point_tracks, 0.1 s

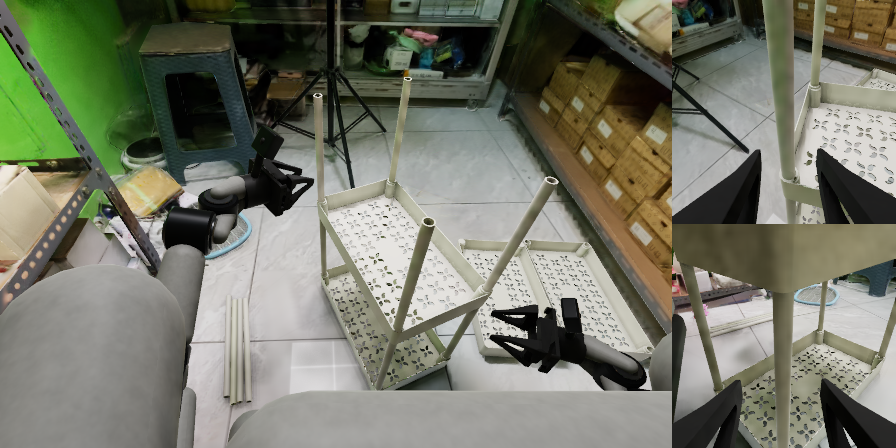R 305 193 628, -93 -20 30, 35 -67 66, 49. L -65 -90 646, 73 -28 62, 65 58 -50, 36. Base. Camera 808, 1 -70 -72
0: (569.9, 345.6, 0.592)
1: (496.8, 342.7, 0.605)
2: (498.0, 310.7, 0.651)
10: (247.6, 191.3, 0.571)
11: (311.6, 185.3, 0.632)
12: (294.4, 170.8, 0.660)
base: (0.000, 0.000, 0.000)

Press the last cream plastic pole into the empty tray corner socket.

0: (570.7, 346.0, 0.592)
1: (497.6, 343.2, 0.605)
2: (498.8, 310.7, 0.651)
10: (246.1, 191.0, 0.569)
11: (310.5, 185.0, 0.630)
12: (293.3, 170.3, 0.658)
